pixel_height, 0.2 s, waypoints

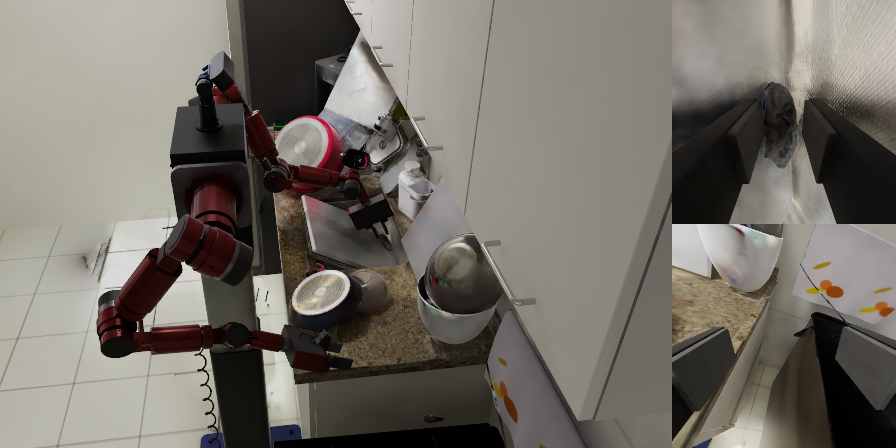R 13 1177 1134, 91 40 14, 27 -29 -92, 77. L 173 1389 1977, 42 91 3, 90 -42 8, 29. Camera 1459, 0 56 83, 100 0 0

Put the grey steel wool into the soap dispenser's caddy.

L382231073500500500499
